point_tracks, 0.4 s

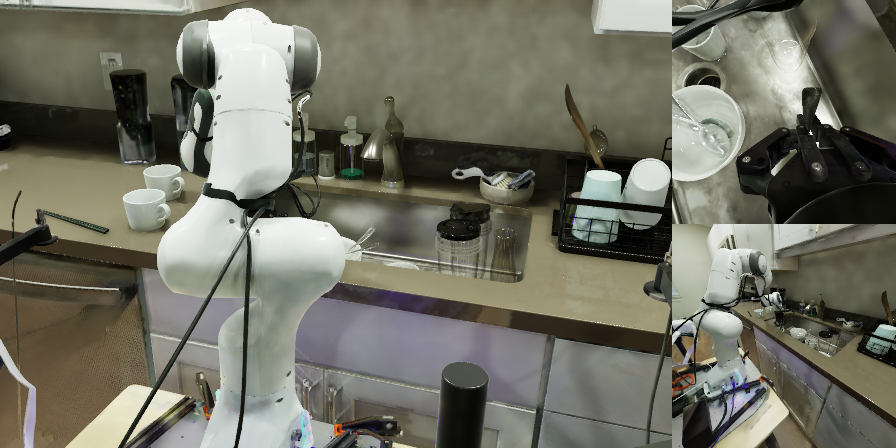R -133 72 1507, 37 92 8, -64 32 -70, 13. Camera 604, 0 -92 -40
0: (257.8, 206.8, 1.497)
1: (282.9, 253.0, 1.518)
2: (272.7, 258.1, 1.495)

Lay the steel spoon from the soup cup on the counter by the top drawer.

0: (274.8, 175.0, 1.433)
1: (296.5, 225.5, 1.452)
2: (289.7, 228.4, 1.439)
